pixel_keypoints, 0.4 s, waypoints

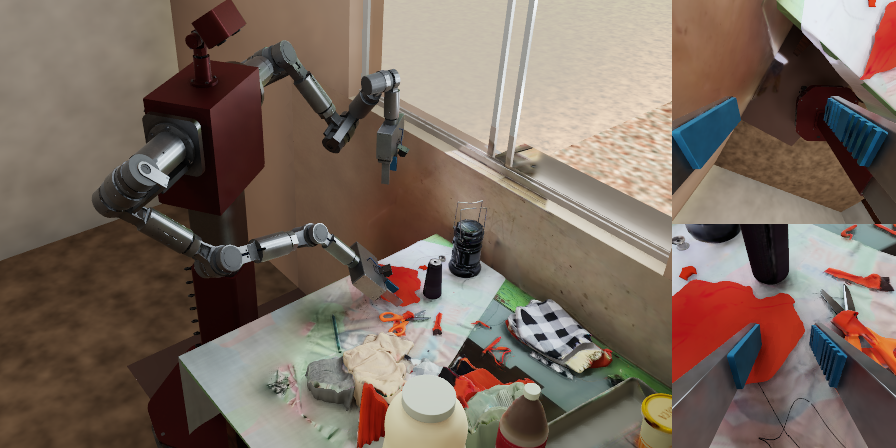R 158 190 2013, 68 56 48, 12 56 -82, 45. L 159 -152 2228, 1 83 55, -32 52 -79, 74. Camera 1324, 0 -83 -56

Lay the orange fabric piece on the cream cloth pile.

R529574502556600499561618505 L554370500549435500557413500
